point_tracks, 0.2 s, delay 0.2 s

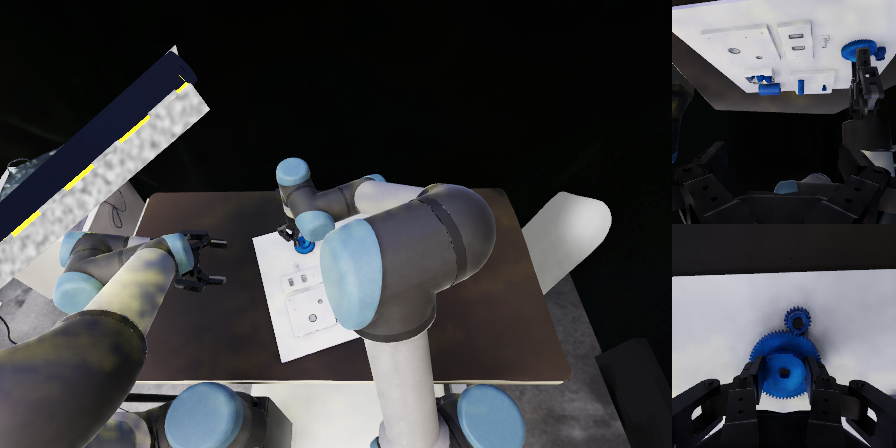R -94 46 1063, 1 58 82, 96 -24 15, 31. L -259 87 838, 90 13 41, -15 -81 57, 85. Camera 934, -1 -57 -82
0: (299.7, 215.3, 0.965)
1: (295.1, 241.9, 1.059)
2: (312.2, 237.6, 1.067)
10: (166.5, 257.2, 0.789)
11: (224.2, 242.8, 0.868)
12: (222.9, 282.3, 0.808)

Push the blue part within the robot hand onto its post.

0: (299.8, 215.4, 0.965)
1: (292.6, 242.6, 1.058)
2: (314.7, 237.0, 1.068)
10: (166.5, 257.3, 0.789)
11: (224.3, 242.8, 0.868)
12: (222.9, 282.4, 0.808)
